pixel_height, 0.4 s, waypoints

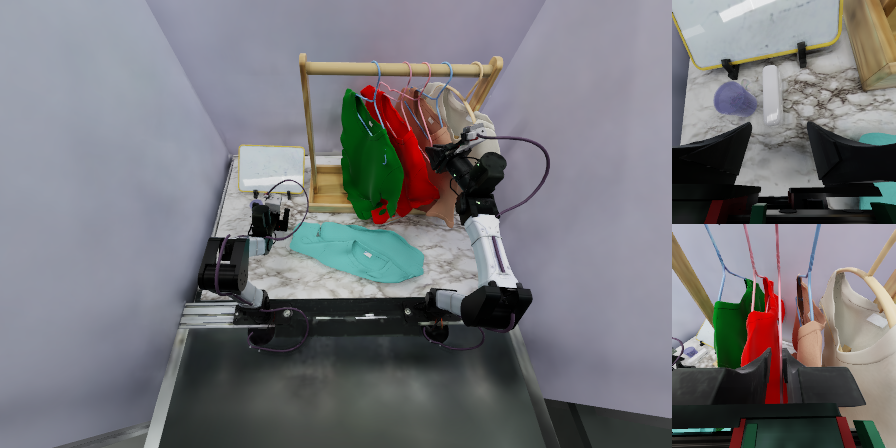R 295 551 578, -41 -9 91, 91 1 41, 19. L -264 905 547, 0 46 89, 98 18 -10, 90. Camera 952, 0 87 49, 100 0 0

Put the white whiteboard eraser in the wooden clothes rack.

R455166424497495502501 L273216047
